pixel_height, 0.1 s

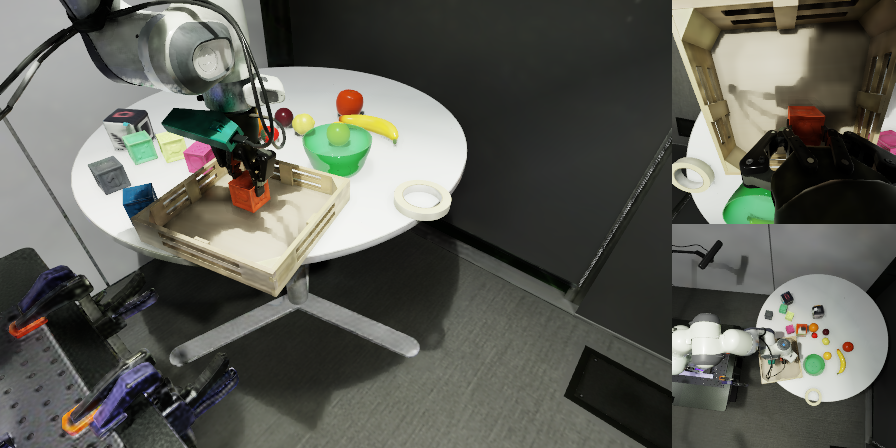R -175 429 610, 0 100 0, -87 0 50, 48. Camera 483, -1 65 76, 100 1 0

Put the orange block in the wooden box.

R249185056501500500461
